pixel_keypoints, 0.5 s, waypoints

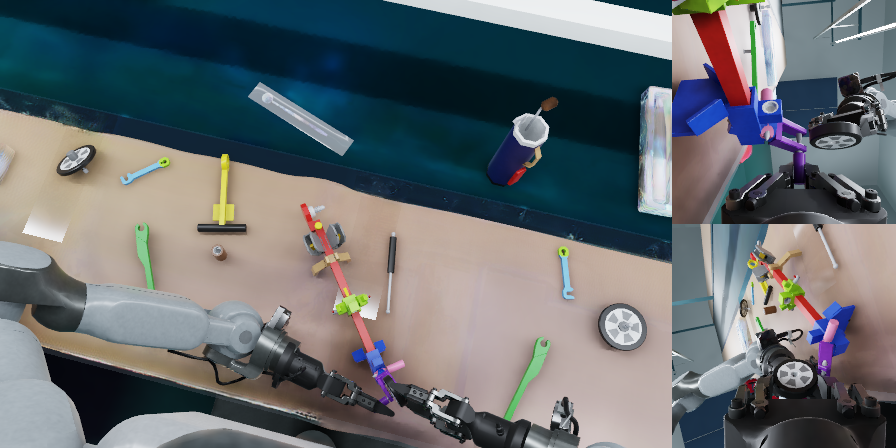R 98 259 884, -84 -24 48, 27 59 77, 51. L 83 298 917, 90 41 -13, -3 -25 -97, 12. Camera 1060, 0 -29 -96

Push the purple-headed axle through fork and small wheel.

R636803501558742508566764498 L484730500552781506551779494
